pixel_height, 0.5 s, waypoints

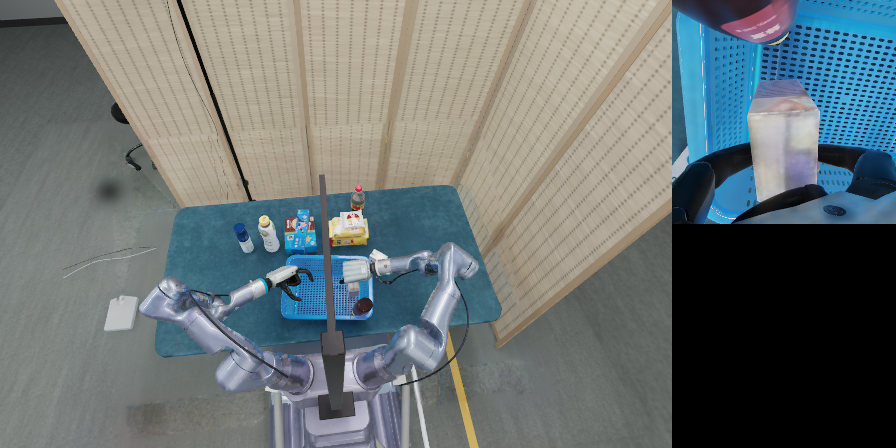R 54 1200 551, -8 99 11, -99 -7 -12, 37, tips 8 93 119, -2 125 141, -14 79 95, -27 82 77, -43 81 68. L -120 1129 484, 80 43 -41, 48 -5 88, 73, tips 8 81 132, 23 141 144, 25 77 89, 38 78 75, 54 78 64. Camera 1331, -1 83 56, 100 1 0

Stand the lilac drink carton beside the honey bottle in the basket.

R351286095497487500481t500500500i500501500 L305290202500500500506t500500500i500500500
